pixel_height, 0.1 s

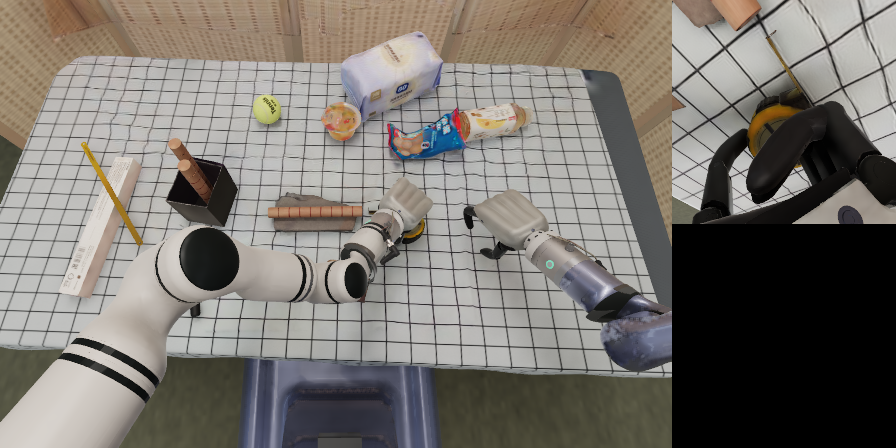R 271 653 225, -26 96 -10, -36 0 93, 44, tips -8 87 125, -20 125 145, -22 77 84, -37 81 73, -51 82 59. L 146 702 266, 21 97 -15, 58 0 82, 72, tips -1 77 137, 14 142 149, 16 79 82, 31 83 70, 47 86 60. Camera 739, -1 93 36, 100 1 0

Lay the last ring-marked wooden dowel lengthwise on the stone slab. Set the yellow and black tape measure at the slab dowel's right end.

R478238086500500500506t500500500i500500500 L406227030500501500455t500500500i500500500
